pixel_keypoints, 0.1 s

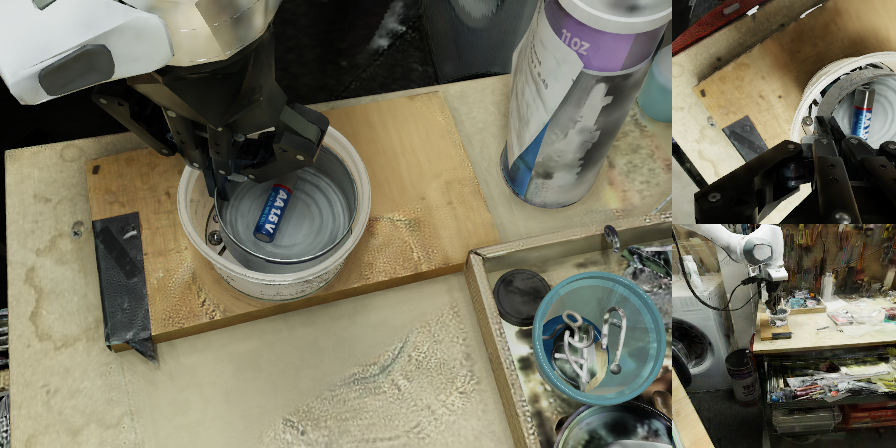R -69 -29 549, -2 44 90, 95 28 -12, 4. Camera 562, 0 -45 -89

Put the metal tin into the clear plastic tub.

R365271529377438522405450522
